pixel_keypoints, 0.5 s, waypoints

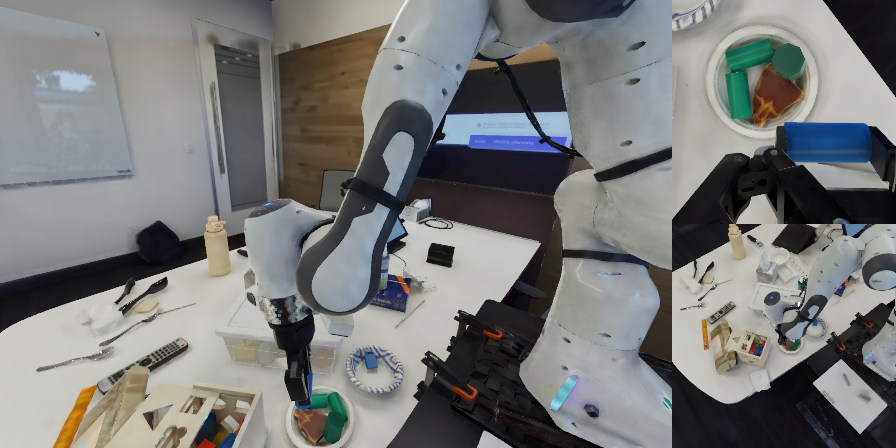R -56 297 500, 13 94 32, 4 32 -95, 60. Camera 621, 3 -95 -32

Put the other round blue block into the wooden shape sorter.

R378681402408752366398785435
